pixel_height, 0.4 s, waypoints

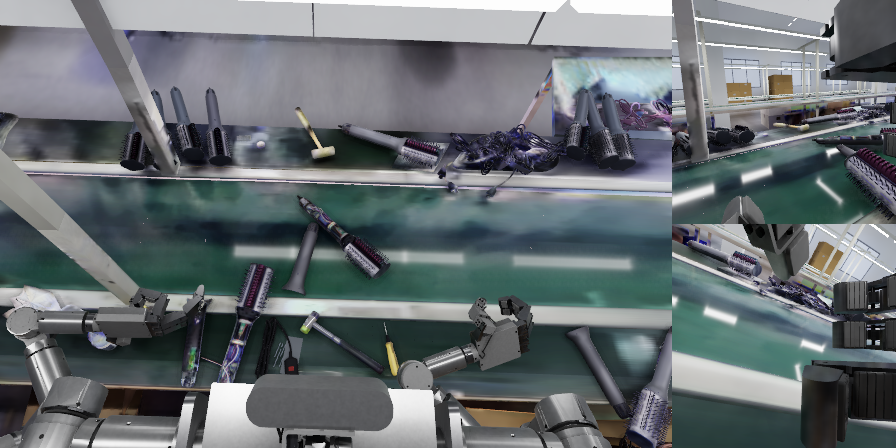R 419 1058 359, -3 40 92, -96 -25 8, 32, tips -60 -70 134, -66 -109 132, -43 -128 132, -6 -90 64. L -413 1041 381, 3 38 92, 95 -30 9, 127, tips -61 48 146, -94 191 126, -73 218 120, -11 105 32. Camera 1227, 2 87 48, 100 -2 0

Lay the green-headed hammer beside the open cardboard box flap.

R484304166496483494515t500506504i498495503m497494503 L169292186499501501501m500501500
